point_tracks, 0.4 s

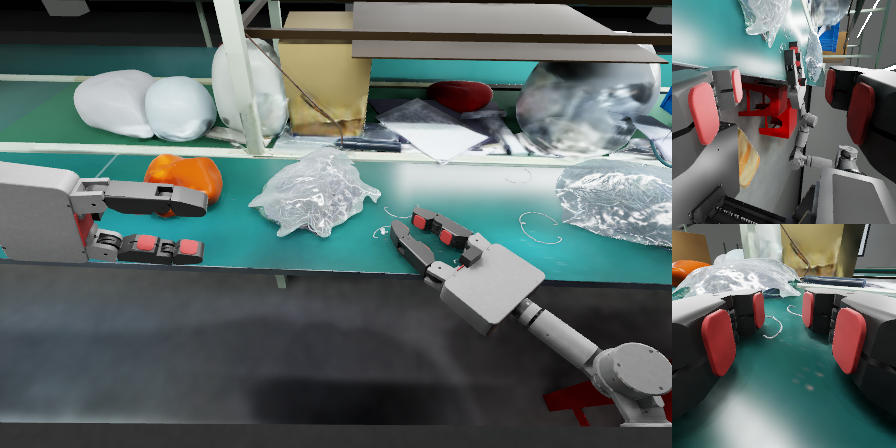R 169 -3 763, -60 -55 59, 80 -42 42, 57. L -257 11 591, 93 9 35, 32 -65 -69, 106. Base. Head 0 46. Camera 574, 0 -69 -72
0: (447.0, 253.1, 0.693)
1: (395.0, 229.9, 0.747)
2: (418.0, 216.2, 0.779)
10: (121.3, 224.3, 0.550)
11: (197.8, 206.7, 0.548)
12: (196.4, 250.4, 0.635)
base: (0.000, 0.000, 0.000)
head: (0.000, 0.799)

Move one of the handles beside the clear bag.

0: (447.0, 253.1, 0.693)
1: (396.3, 229.1, 0.749)
2: (416.6, 217.0, 0.777)
10: (121.3, 224.2, 0.550)
11: (197.7, 206.7, 0.548)
12: (196.3, 250.4, 0.635)
base: (0.000, 0.000, 0.001)
